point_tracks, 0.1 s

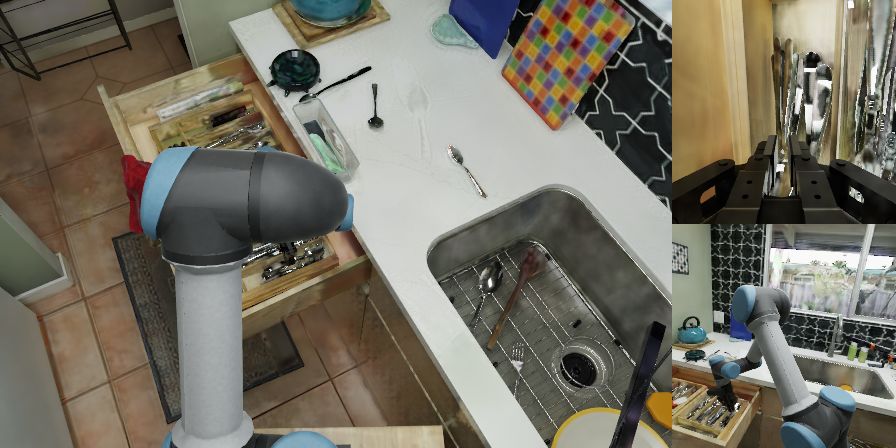R -113 79 1325, 12 73 68, -39 -59 71, 10. Camera 1058, 0 -51 -86
0: (279.2, 220.3, 1.244)
1: (290.9, 260.8, 1.315)
2: (286.8, 252.9, 1.336)

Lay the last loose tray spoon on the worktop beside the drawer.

0: (279.3, 220.7, 1.248)
1: (290.9, 261.0, 1.318)
2: (286.8, 253.2, 1.339)
